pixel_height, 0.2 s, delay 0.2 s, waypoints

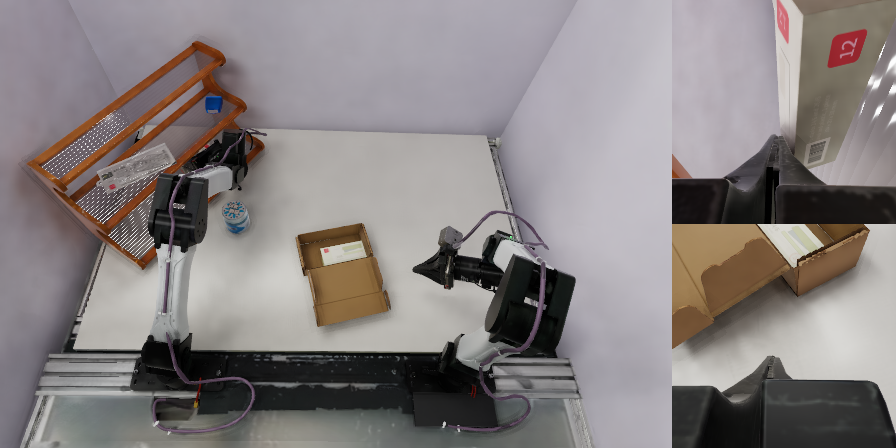R 238 883 417, -91 29 30, 31 0 95, 0. L -383 907 745, -78 33 53, 26 94 -21, 0. Camera 969, 4 85 52, 100 -5 0

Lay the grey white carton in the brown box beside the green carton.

R417269087500500500500 L186162057500502498500
